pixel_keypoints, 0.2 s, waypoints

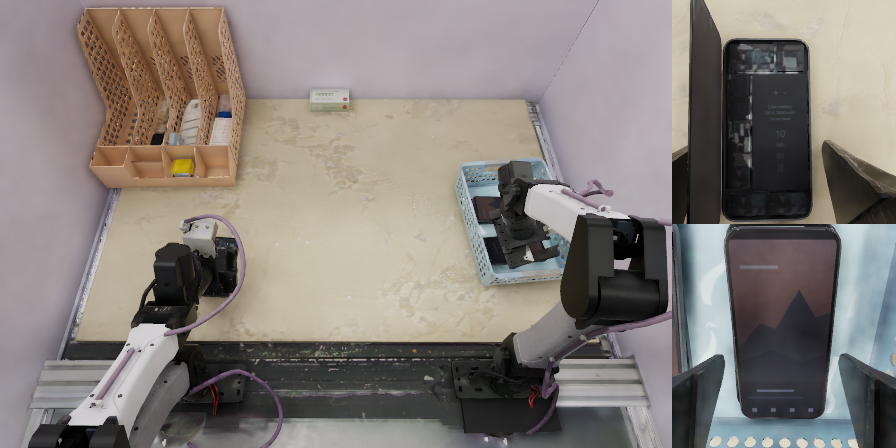R 399 52 923, 48 37 80, 13 87 -48, 88. L -269 97 889, 5 -39 92, 100 6 -3, 88. Camera 859, 1 -48 -88

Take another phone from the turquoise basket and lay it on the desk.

R665506500665502502680568498 L359611500404568500354563500
